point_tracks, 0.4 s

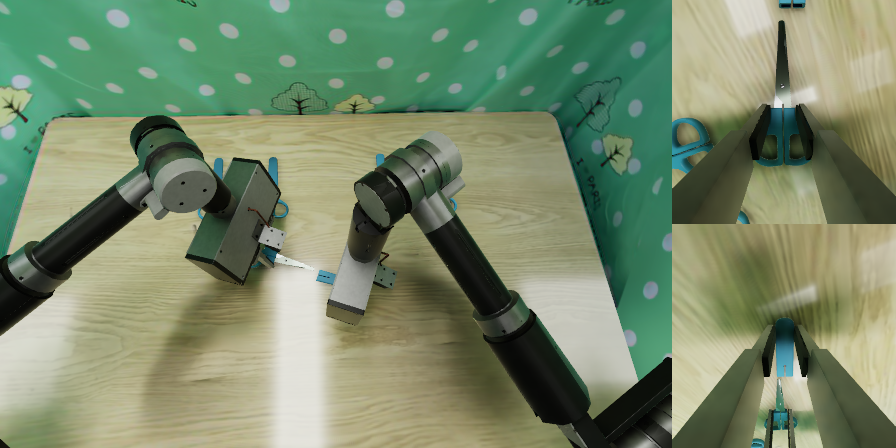R 27 94 613, -4 39 92, -30 87 -39, 16. L -107 51 634, 23 45 86, -29 88 -38, 21. Camera 621, 3 -39 -92
0: (360.1, 259.5, 0.502)
1: (355.8, 272.5, 0.620)
2: (349.5, 293.4, 0.606)
10: (238.2, 221.4, 0.531)
11: (266.7, 266.4, 0.626)
12: (275.7, 243.6, 0.642)

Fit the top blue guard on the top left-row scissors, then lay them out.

0: (360.3, 257.8, 0.506)
1: (355.9, 272.1, 0.622)
2: (350.5, 289.7, 0.611)
10: (237.6, 221.8, 0.532)
11: (267.3, 265.0, 0.628)
12: (275.1, 245.2, 0.642)
